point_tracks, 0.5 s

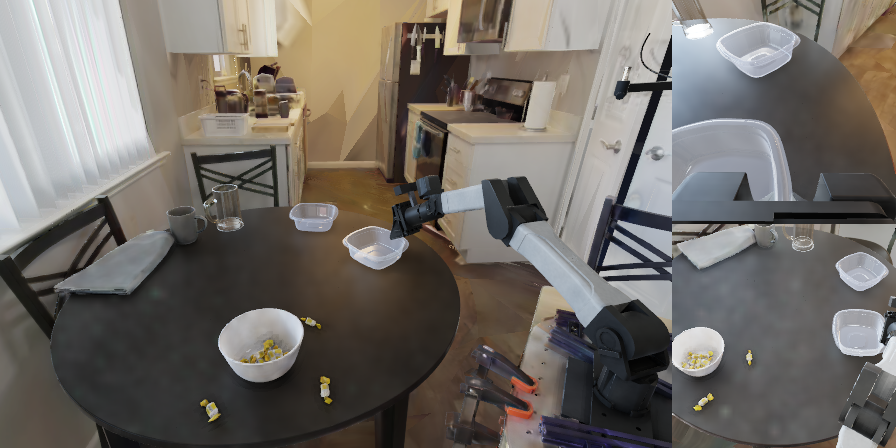R 188 41 1159, -59 23 78, 75 -21 63, 16. Camera 560, 0 -91 -41
0: (423.8, 228.7, 1.066)
1: (391.1, 238.2, 1.148)
2: (398.4, 235.6, 1.170)

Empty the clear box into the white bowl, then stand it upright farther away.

0: (425.5, 230.6, 1.069)
1: (393.0, 239.9, 1.151)
2: (399.3, 237.8, 1.172)
